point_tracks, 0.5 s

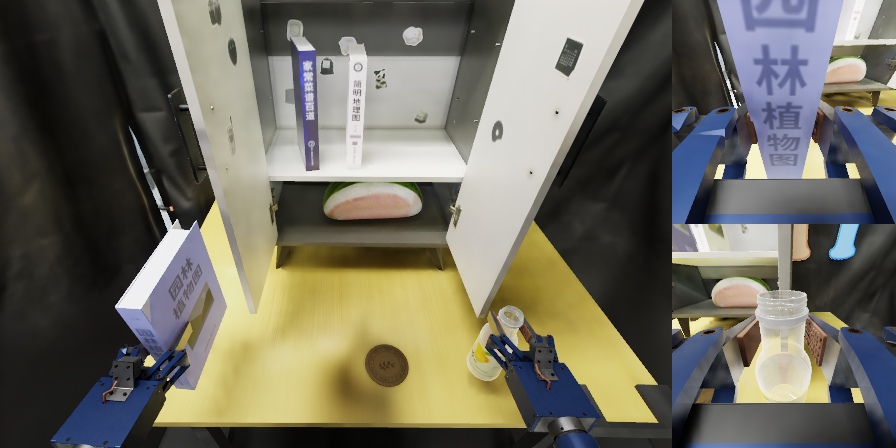R 309 174 581, 3 -52 85, 100 1 -2, 39. L -266 175 521, 7 -48 87, 100 5 -5, 34. Base. Camera 730, 0 -77 -64
0: (540.5, 382.4, 0.478)
1: (489.6, 319.8, 0.581)
2: (522.6, 320.4, 0.580)
10: (124.8, 403.0, 0.416)
11: (188.7, 332.7, 0.520)
12: (156.4, 330.4, 0.522)
base: (0.000, 0.000, 0.000)

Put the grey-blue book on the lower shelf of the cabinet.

0: (540.5, 382.6, 0.478)
1: (491.4, 320.0, 0.581)
2: (520.9, 320.5, 0.580)
10: (148.2, 434.2, 0.371)
11: (217.8, 354.6, 0.470)
12: (206.1, 350.9, 0.475)
base: (0.000, 0.000, 0.003)
